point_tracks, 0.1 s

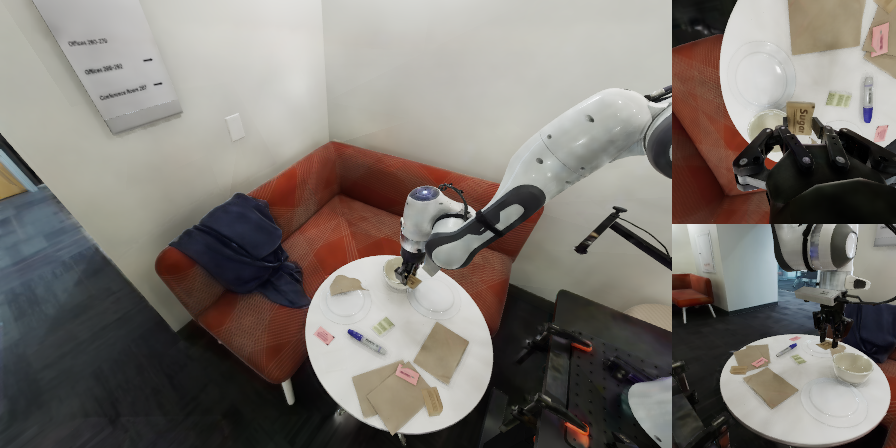R 240 176 891, 7 74 67, -73 50 -47, 47. Camera 867, -4 -75 -66
0: (413.2, 253.4, 0.810)
1: (414.8, 271.6, 0.907)
2: (402.4, 283.6, 0.876)

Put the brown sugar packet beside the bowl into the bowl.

0: (407.9, 241.5, 0.851)
1: (405.4, 263.7, 0.938)
2: (400.9, 268.5, 0.923)
